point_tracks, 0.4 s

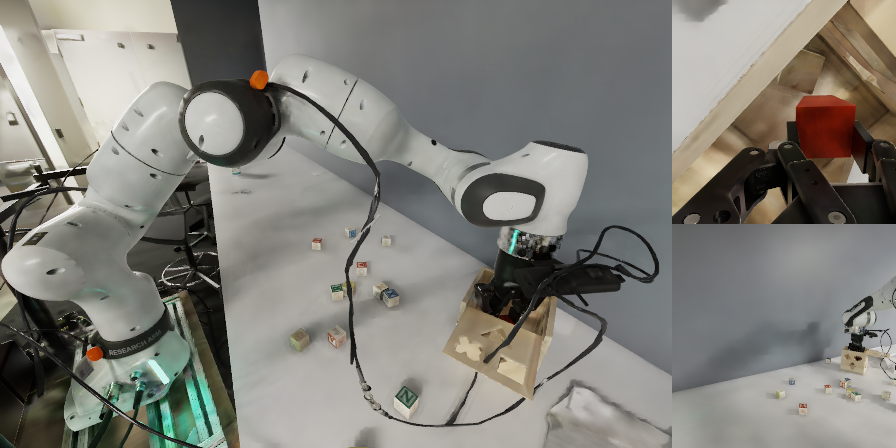R 334 195 548, 2 90 44, -100 6 -7, 41. Camera 513, -4 -89 -45
0: (518.0, 271.8, 0.495)
1: (516.1, 319.5, 0.550)
2: (487.3, 322.0, 0.546)

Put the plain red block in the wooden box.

0: (513.5, 284.3, 0.511)
1: (503.7, 329.6, 0.565)
2: (494.0, 330.8, 0.564)
